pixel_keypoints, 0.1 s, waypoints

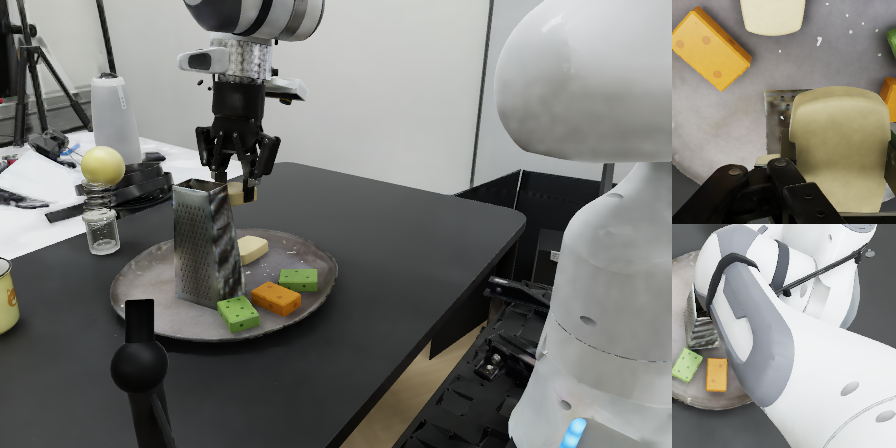R -155 -48 805, -9 96 25, 88 20 -44, 50. Camera 427, 1 -92 -40

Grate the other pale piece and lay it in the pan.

R401356515389470503404475524
